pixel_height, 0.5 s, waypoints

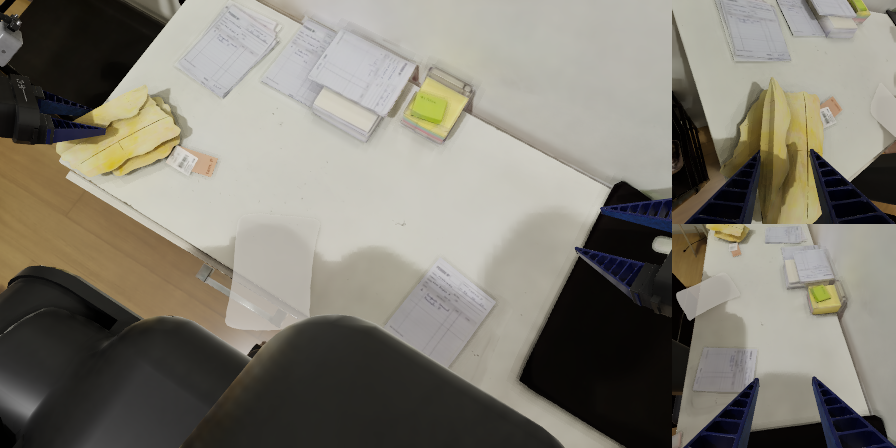R 283 495 111, -58 69 44, 60 0 80, 54. L -358 639 311, 76 63 18, 52 -40 -76, 49. Camera 699, 0 97 23, 100 0 0

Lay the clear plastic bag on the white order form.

R597231205501500499501 L053132097487494497501
